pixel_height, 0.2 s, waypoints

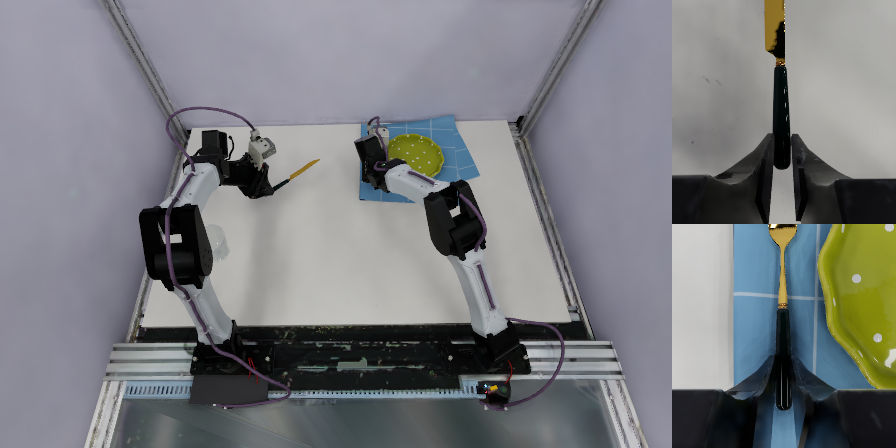R 90 930 718, 4 65 76, 100 -1 -4, 14. L -212 838 600, 66 64 40, 59 -12 -80, 14. Camera 955, -3 87 50, 100 3 0

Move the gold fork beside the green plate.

R373173025500498501486 L269188117500500500486
